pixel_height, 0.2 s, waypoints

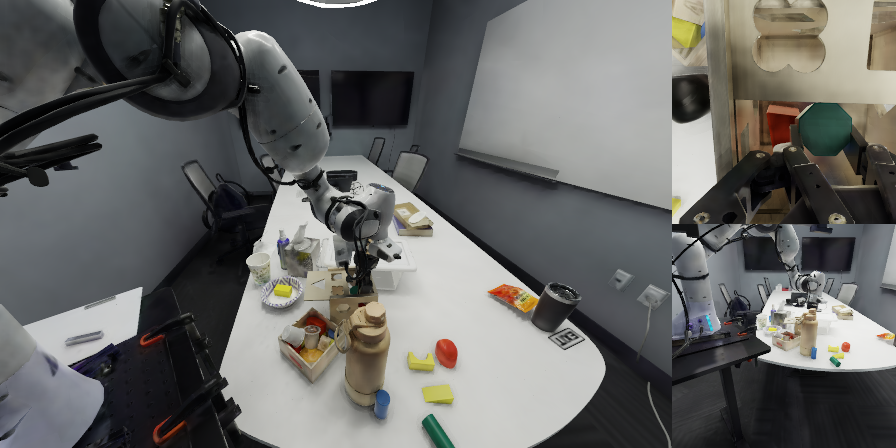R 69 500 506, -13 99 -2, -6 1 100, 38. Camera 597, 0 45 89, 100 1 0

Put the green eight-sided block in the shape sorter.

R360291094502500498462
